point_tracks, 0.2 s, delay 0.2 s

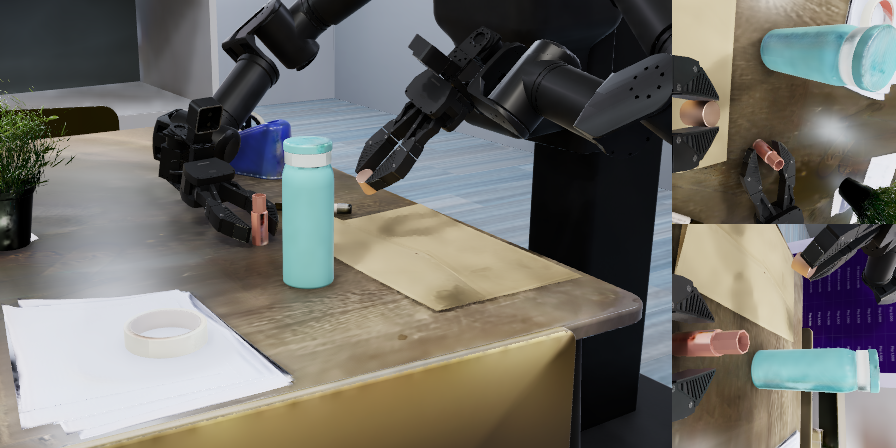R -118 7 1446, 63 51 -59, -75 19 -63, 46. L 52 -72 1399, -66 74 13, -46 -54 71, 26. Camera 462, 0 -95 -30
0: (215.5, 190.5, 1.517)
1: (276.1, 224.4, 1.467)
2: (241.2, 233.0, 1.426)
10: (425.8, 113.6, 1.383)
11: (363.7, 167.3, 1.416)
12: (378.8, 183.0, 1.383)

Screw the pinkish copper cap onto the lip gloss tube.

0: (218.3, 192.9, 1.515)
1: (278.3, 227.2, 1.464)
2: (245.2, 235.5, 1.424)
10: (432.4, 122.9, 1.406)
11: (362.7, 164.9, 1.415)
12: (367.0, 170.1, 1.398)
